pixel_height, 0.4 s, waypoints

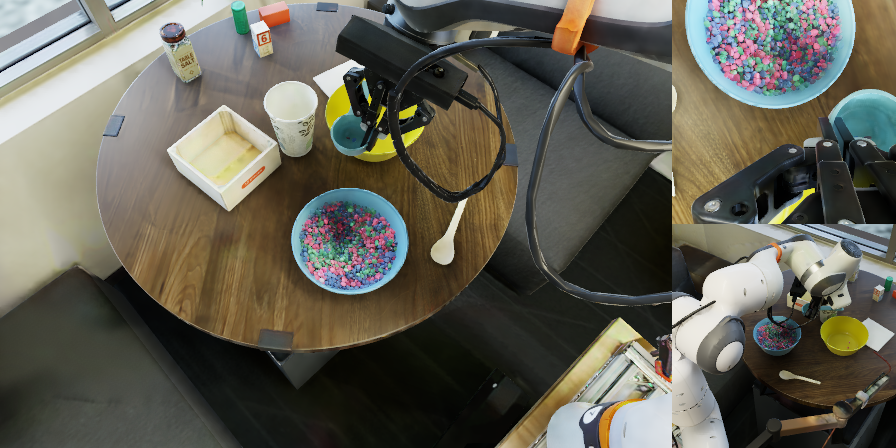R 49 501 392, -28 93 -23, -87 -14 48, 5. Camera 666, 0 89 46, 100 0 0

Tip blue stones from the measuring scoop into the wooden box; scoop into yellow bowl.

R291115147522475487495
